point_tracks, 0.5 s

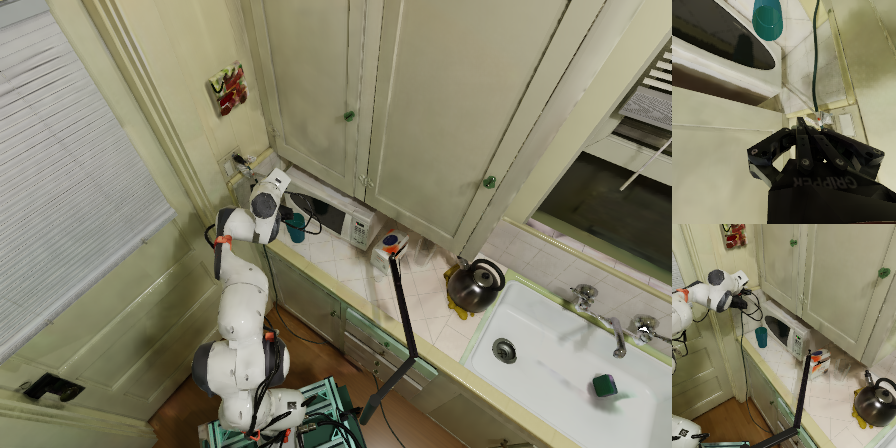R -244 -151 1266, -14 -30 95, -99 10 -11, 0. Camera 1372, 0 -58 -81
0: (268.2, 189.7, 1.152)
1: (272.6, 182.9, 1.267)
2: (267.0, 183.4, 1.265)

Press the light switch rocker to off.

0: (238.0, 185.5, 1.170)
1: (240.7, 177.3, 1.281)
2: (235.3, 178.5, 1.277)
